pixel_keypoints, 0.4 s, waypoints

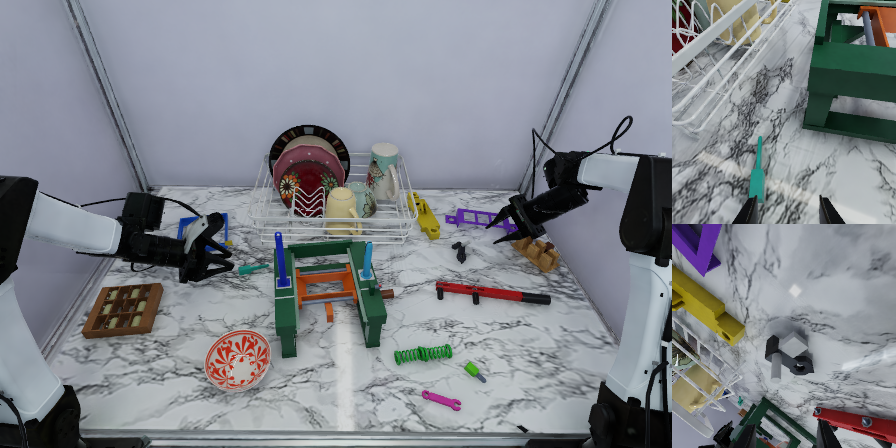R 373 18 859, -61 45 65, 41 88 -23, 34. L -235 78 782, 80 20 57, 35 61 -71, 36. Camera 652, 2 -77 -64

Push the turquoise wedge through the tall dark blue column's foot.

R708475500651495501664529499 L327543525386572533381546530
